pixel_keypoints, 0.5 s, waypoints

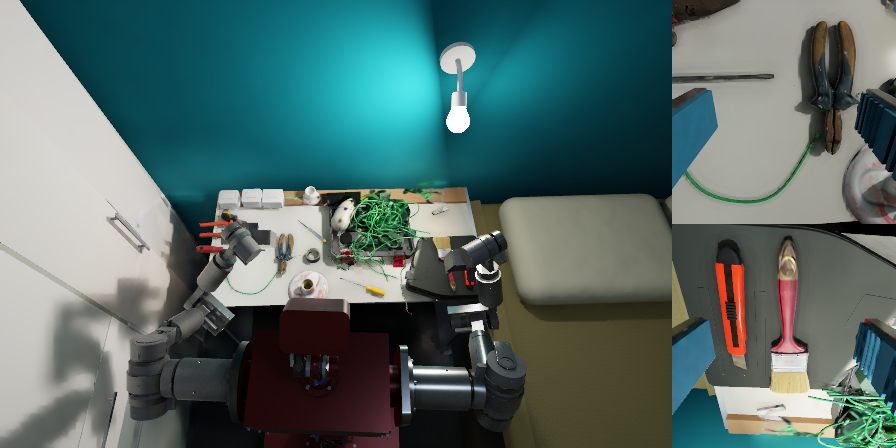R 382 137 1258, 0 32 95, -100 8 -2, 73. L -248 62 1342, 6 15 99, 100 1 -6, 74. Camera 1344, -2 -48 -88

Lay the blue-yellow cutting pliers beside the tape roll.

done
